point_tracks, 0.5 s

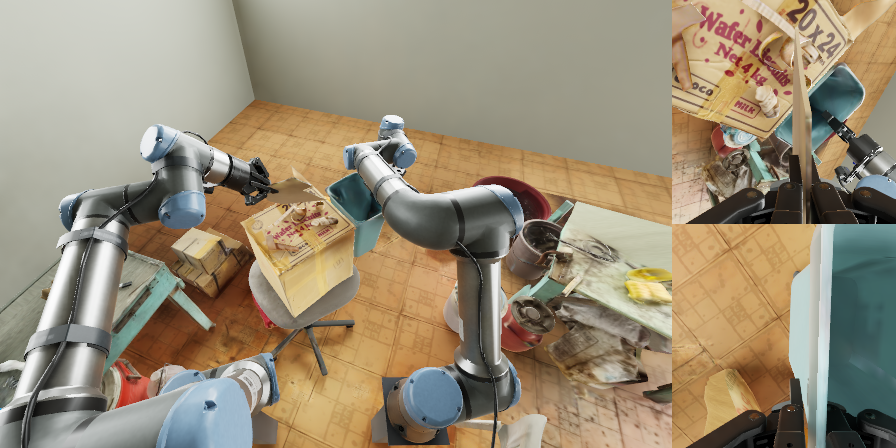R 154 -121 1168, -10 69 71, -81 36 -47, 7. L -173 -95 792, 52 18 84, 5 -98 18, 4. Camera 1075, -1 -64 -77
0: (380.2, 169.7, 1.082)
1: (376.3, 193.2, 1.174)
2: (371.4, 195.2, 1.162)
10: (238.2, 175.5, 0.692)
11: (273.5, 185.3, 0.794)
12: (272.8, 193.7, 0.790)

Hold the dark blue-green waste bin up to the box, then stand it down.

0: (378.6, 170.1, 1.081)
1: (374.3, 193.8, 1.171)
2: (370.6, 195.4, 1.162)
10: (238.2, 175.4, 0.692)
11: (273.5, 185.9, 0.794)
12: (272.8, 193.0, 0.790)
